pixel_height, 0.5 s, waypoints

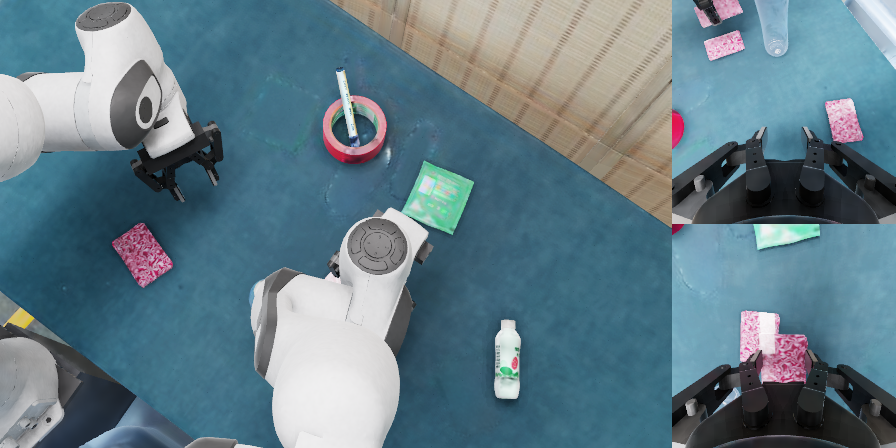R 51 1314 228, 1 100 0, 82 -1 -57, 54. L -211 1277 390, 21 91 -37, -88 1 -47, 45. Camera 1374, 0 97 25, 100 0 0

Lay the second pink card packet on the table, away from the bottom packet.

R400377058499498502460 L299106137546518522501
